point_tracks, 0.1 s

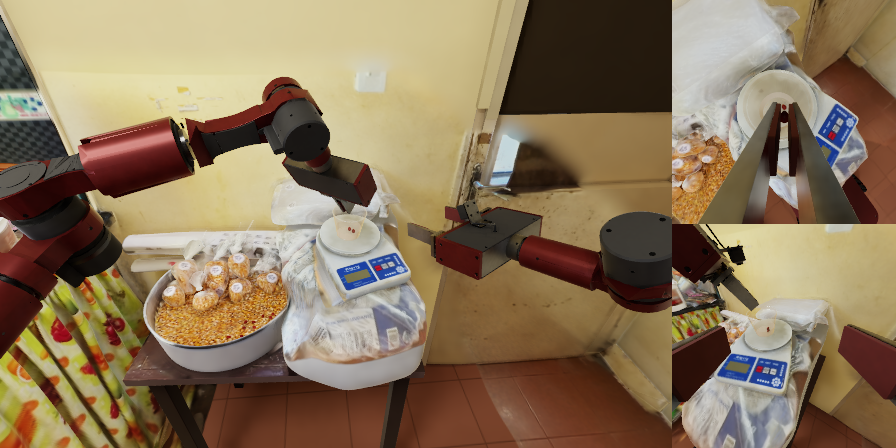R 177 -4 581, -55 -25 80, 82 -32 47, 91. L 23 -39 670, 32 44 84, 82 31 -48, 6. Base. Camera 697, -1 -84 -55
0: (496.4, 241.1, 0.485)
1: (411.7, 232.0, 0.555)
2: (453.4, 212.6, 0.607)
10: (327.3, 172.2, 0.570)
11: (352.1, 207.1, 0.664)
12: (341.7, 203.6, 0.677)
base: (0.000, 0.000, 0.000)

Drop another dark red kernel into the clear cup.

0: (496.3, 241.1, 0.485)
1: (411.7, 232.0, 0.555)
2: (453.6, 212.5, 0.607)
10: (329.5, 180.2, 0.591)
11: (351.7, 212.9, 0.687)
12: (343.8, 210.3, 0.696)
base: (0.000, 0.000, -0.003)
